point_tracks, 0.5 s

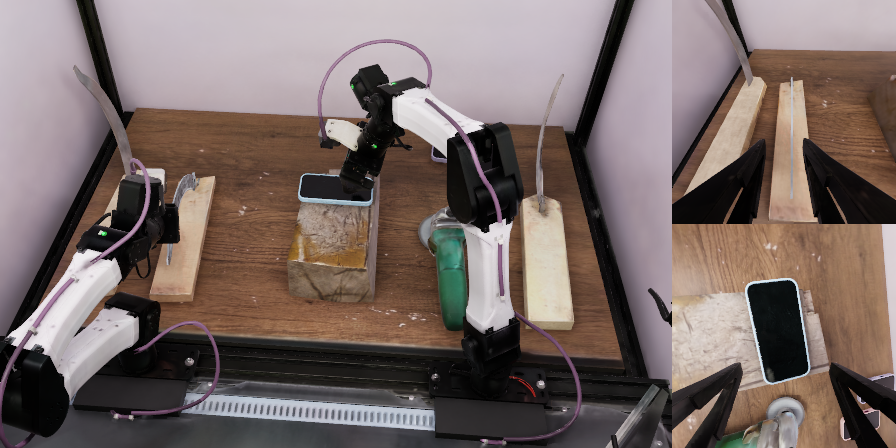R 36 -105 1353, -32 45 83, 26 -80 54, 88. L -330 -17 1277, -4 -23 97, 100 -1 4, 36. Camera 1045, 0 -71 -70
0: (376.6, 137.0, 1.253)
1: (347.1, 192.0, 1.324)
2: (360.7, 150.5, 1.382)
10: (143.9, 230.5, 1.161)
11: (174.0, 215.0, 1.278)
12: (143.7, 215.3, 1.276)

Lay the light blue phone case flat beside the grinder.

0: (363.8, 138.6, 1.267)
1: (333.6, 193.2, 1.335)
2: (339.9, 149.3, 1.391)
10: (145.0, 228.1, 1.158)
11: (177.2, 210.6, 1.274)
12: (147.0, 210.9, 1.274)
